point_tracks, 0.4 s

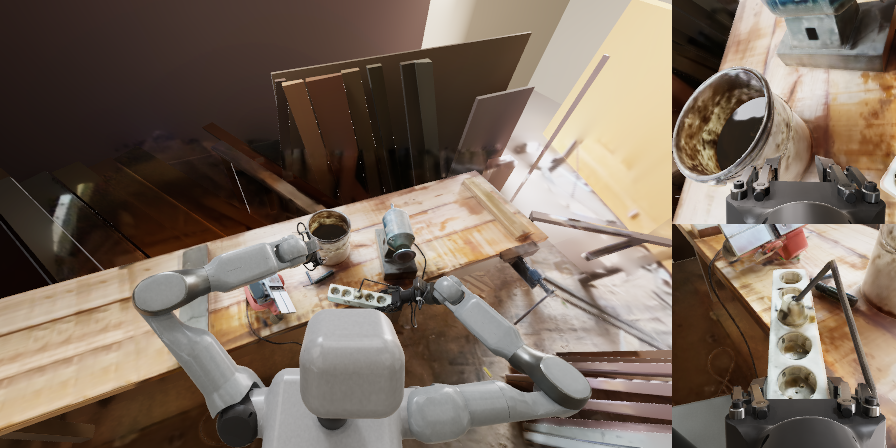R 168 318 1127, -72 32 62, 21 -75 63, 62. L -47 122 1116, 34 10 94, 42 88 -24, 41. Camera 1144, -2 -65 -76
0: (402.4, 297.3, 1.053)
1: (375.8, 311.2, 1.102)
2: (378.2, 292.6, 1.153)
10: (312.0, 254.1, 1.003)
11: (327.5, 260.8, 1.108)
12: (321.4, 247.3, 1.123)

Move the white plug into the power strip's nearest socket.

0: (371.9, 287.3, 1.112)
1: (349.4, 300.1, 1.164)
2: (349.4, 291.0, 1.190)
10: (310.4, 280.3, 1.005)
11: (327.1, 288.6, 1.101)
12: (317.6, 277.4, 1.127)
